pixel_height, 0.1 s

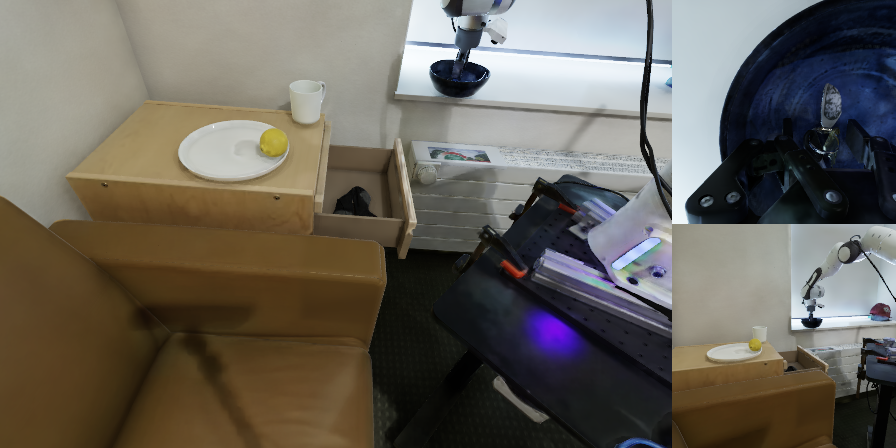R 419 401 1091, 7 99 7, -41 9 -91, 52. Camera 662, 4 70 71, 100 -6 0

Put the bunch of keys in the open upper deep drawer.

R454082260502501502459
